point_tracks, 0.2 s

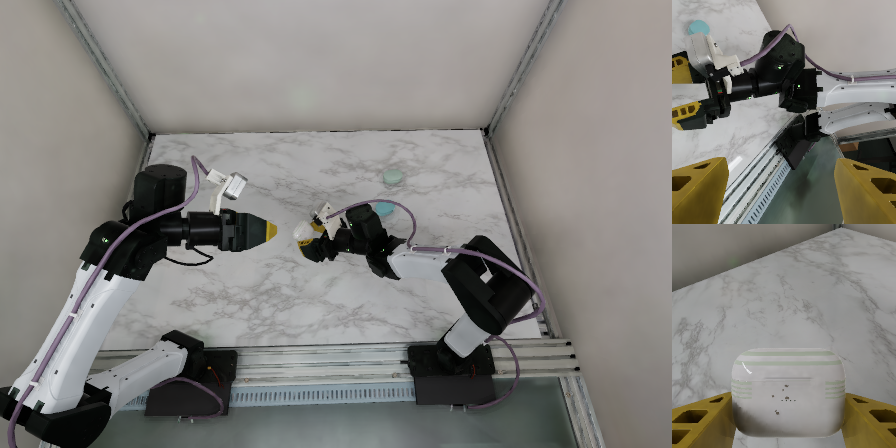R -73 28 915, -87 -10 49, 41 -70 58, 58. L -125 10 670, 87 1 49, 49 7 -87, 59. Camera 938, 1 -50 -87
0: (349.3, 241.0, 0.856)
1: (299.3, 246.9, 0.892)
2: (313.7, 224.3, 0.938)
10: (197.5, 229.2, 0.610)
11: (274.6, 231.1, 0.635)
12: (260.3, 227.7, 0.704)

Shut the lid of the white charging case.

0: (343.8, 244.1, 0.872)
1: (305.9, 251.4, 0.943)
2: (312.8, 240.7, 0.964)
10: (193.9, 232.0, 0.607)
11: (271.6, 235.5, 0.631)
12: (257.6, 231.5, 0.700)
